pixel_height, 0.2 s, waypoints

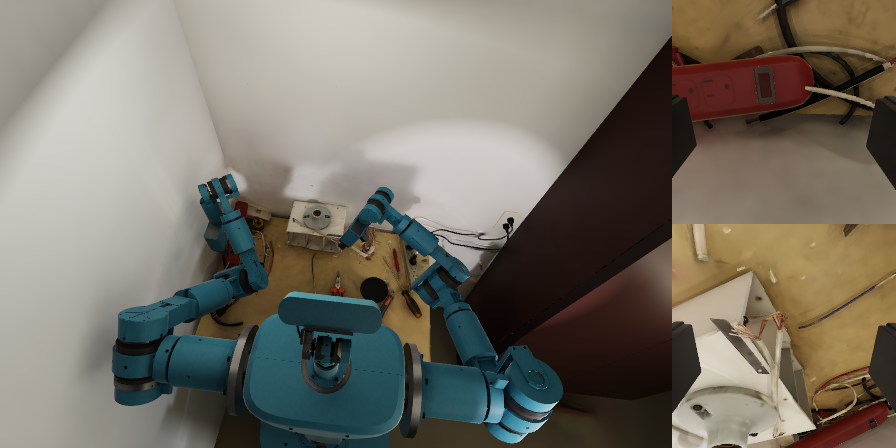R 68 1084 684, -32 94 9, -50 -8 -86, 72. L -362 1099 668, 0 100 5, -14 5 -99, 72. Camera 1260, 2 82 57, 100 -3 0

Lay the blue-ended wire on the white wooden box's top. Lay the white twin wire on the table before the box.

R349231193509482505501 L228243161
